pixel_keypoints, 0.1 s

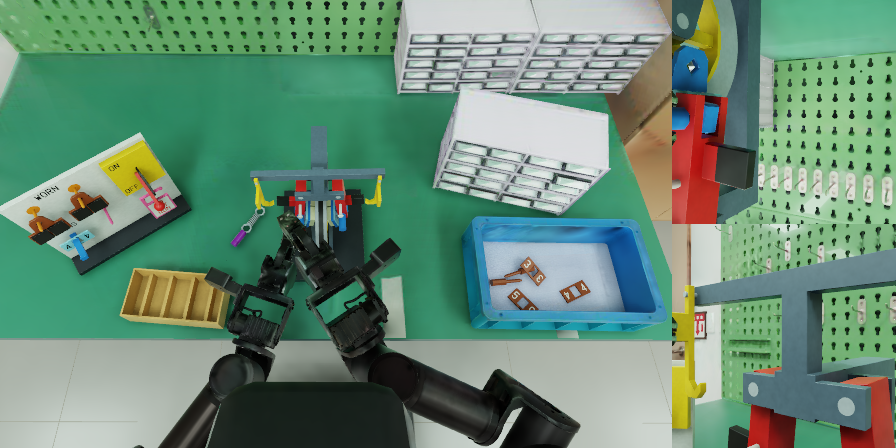R -86 -5 748, -56 -75 36, 0 43 90, 0. L -81 16 884, 32 -86 40, 1 -42 -91, 15. Camera 990, 0 -43 -90

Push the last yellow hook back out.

R489576500450492500452500500 L439590500460507503462516497
